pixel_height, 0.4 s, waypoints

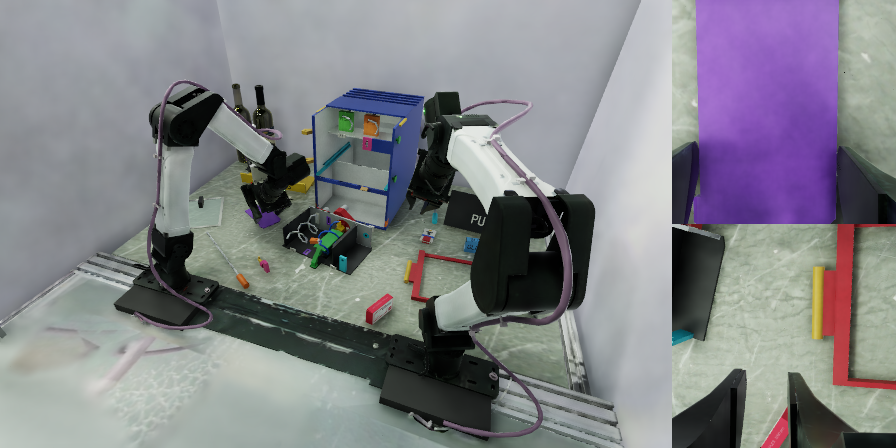R 175 411 657, 2 76 65, 93 22 -29, 16. L -216 608 919, -43 71 56, 79 0 61, 64. Camera 627, 0 58 82, 100 0 0

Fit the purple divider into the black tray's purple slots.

R411179285498497503527 L267206057500504490459
